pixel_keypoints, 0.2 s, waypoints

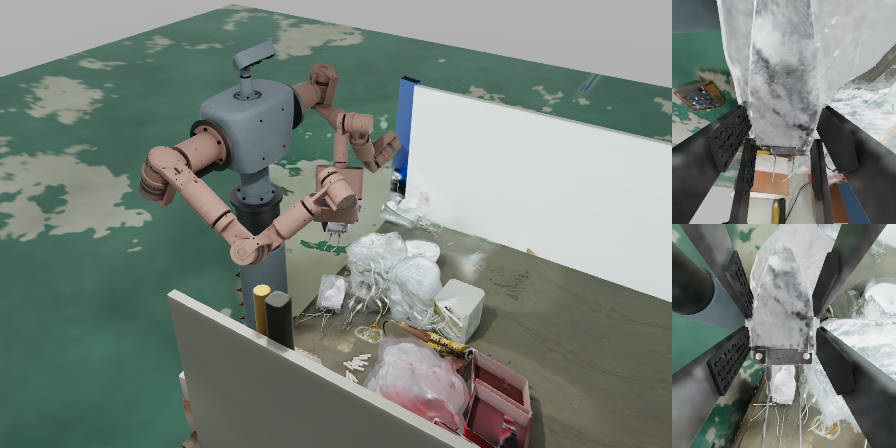R 0 11 1882, 6 43 90, 99 6 -10, 62. L 5 -5 1919, -4 96 28, 99 7 -9, 60. Camera 1294, 0 -83 -56

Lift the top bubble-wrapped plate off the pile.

R497480500484504501516507499 L503444499508498501495497499
